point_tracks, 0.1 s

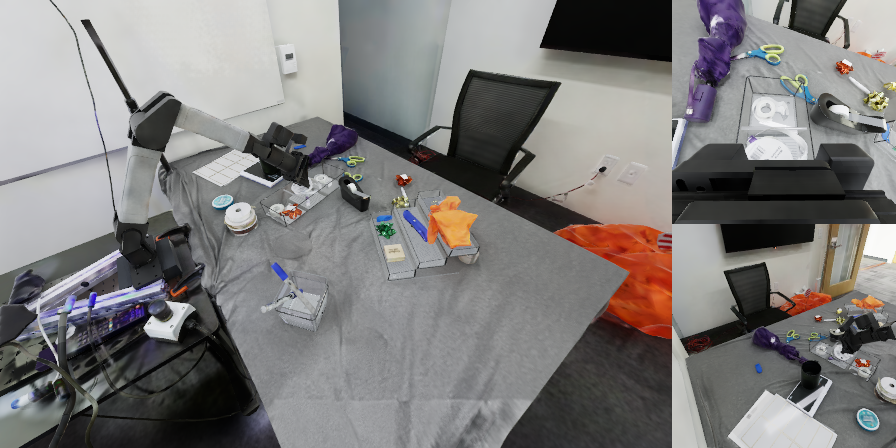R -117 -142 969, 59 21 78, 73 28 -63, 31. Camera 610, -6 -74 -67
0: (279.1, 173.6, 0.875)
1: (299.5, 183.9, 0.985)
2: (308.5, 186.5, 0.953)

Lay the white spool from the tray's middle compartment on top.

0: (275.0, 160.2, 0.838)
1: (298.8, 169.2, 0.944)
2: (307.2, 171.2, 0.914)
